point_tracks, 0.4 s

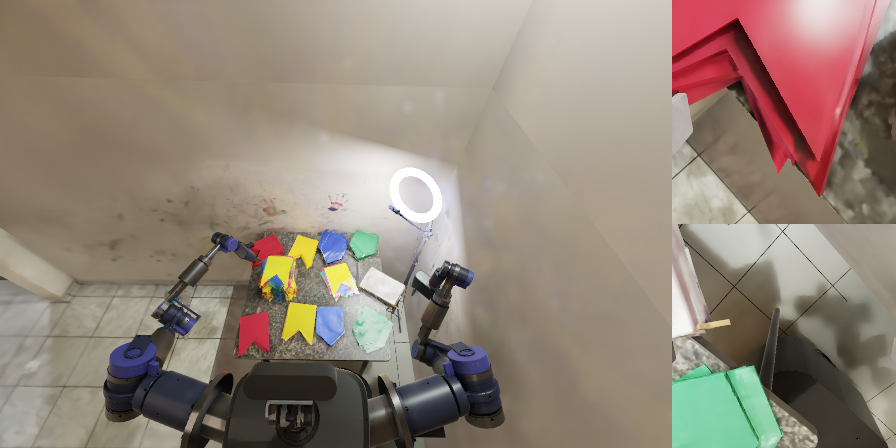R 393 350 1242, -2 61 79, 70 58 -43, 90. L -452 173 1502, 26 35 90, 74 53 -42, 84. Camera 1356, 2 -63 -78
0: (429.9, 289.8, 1.147)
1: (412.5, 292.7, 1.266)
2: (432.5, 309.4, 1.219)
10: (241.6, 249.5, 1.394)
11: (259.9, 260.8, 1.480)
12: (248.3, 250.0, 1.524)

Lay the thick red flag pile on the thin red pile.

0: (429.9, 289.8, 1.147)
1: (412.4, 292.6, 1.266)
2: (432.5, 309.4, 1.219)
10: (242.9, 251.0, 1.406)
11: (260.6, 262.5, 1.493)
12: (249.1, 251.7, 1.536)
